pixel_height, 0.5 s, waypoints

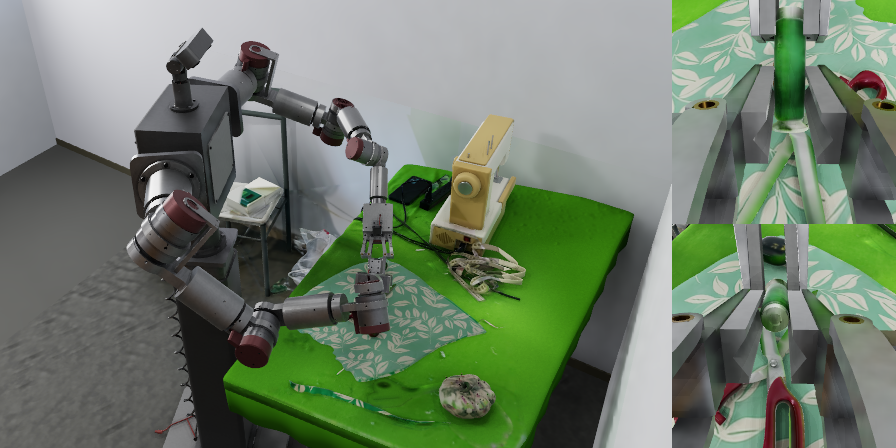R 106 1162 1442, 10 59 80, 99 1 -13, 14. L 110 1181 1479, -4 61 -79, -100 5 9, 16. Camera 1284, 0 56 83, 100 0 0

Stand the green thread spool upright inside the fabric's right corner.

R376279121500500500486 L377276103500500500524
